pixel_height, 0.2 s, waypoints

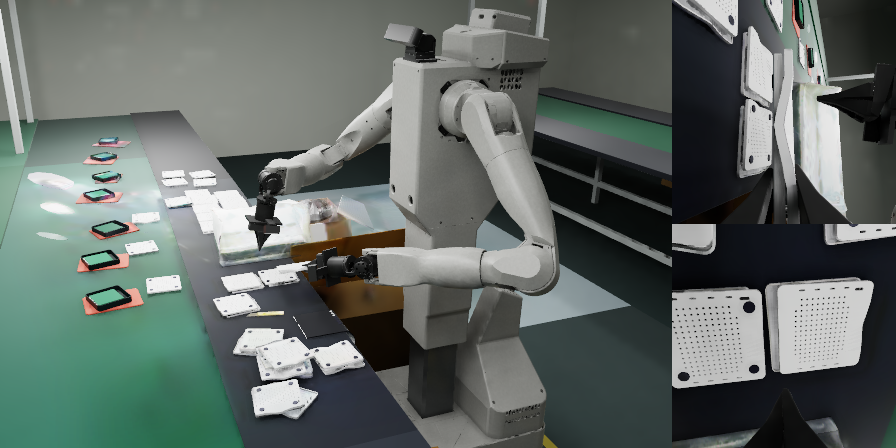R -234 759 1874, -18 98 -6, -92 -19 -35, 0. L -84 771 1745, -82 25 51, -12 -96 26, 13. Camera 876, 0 34 94, 100 0 0

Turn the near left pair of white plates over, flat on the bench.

R260248115500499500500 L304269100517491490487
